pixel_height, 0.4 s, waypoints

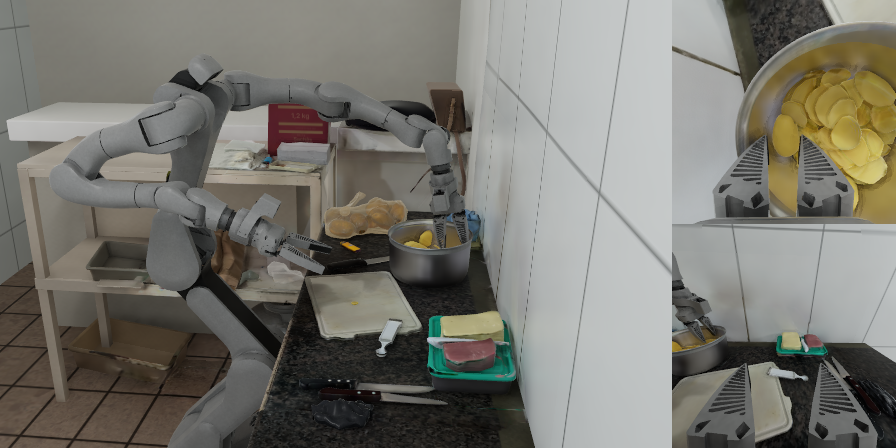R -30 641 1504, 92 36 -13, -13 -3 -99, 119. L 357 758 1863, 21 98 -6, -93 22 30, 57. Camera 847, 0 34 94, 100 0 0

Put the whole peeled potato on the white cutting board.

L455256064500500500501
